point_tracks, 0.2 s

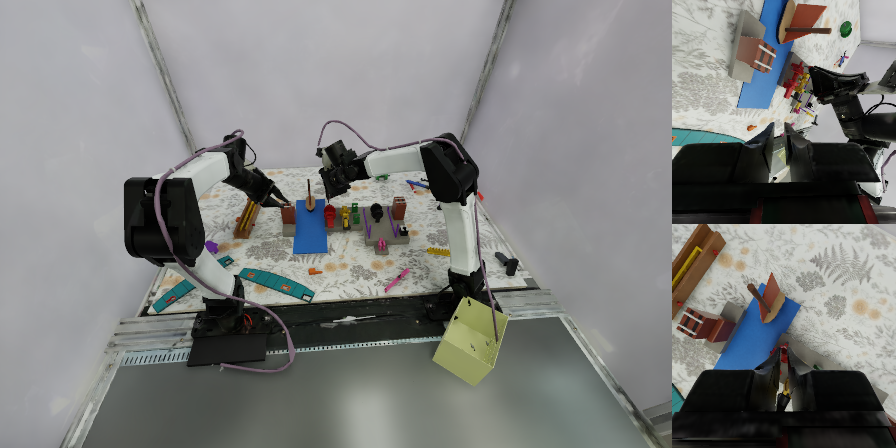R -25 -103 984, -43 7 90, 82 -38 42, 9. L -163 -68 845, 46 22 86, 62 -77 -14, 17. Camera 707, 0 -73 -69
0: (344.7, 188.1, 0.876)
1: (325.4, 195.8, 0.978)
2: (332.4, 193.0, 0.990)
10: (252.8, 187.9, 0.741)
11: (285.1, 196.2, 0.842)
12: (277.6, 205.9, 0.848)

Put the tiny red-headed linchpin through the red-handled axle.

0: (344.9, 187.1, 0.877)
1: (326.7, 194.7, 0.981)
2: (331.5, 192.8, 0.989)
10: (252.8, 187.9, 0.742)
11: (285.2, 195.9, 0.843)
12: (277.5, 205.9, 0.848)
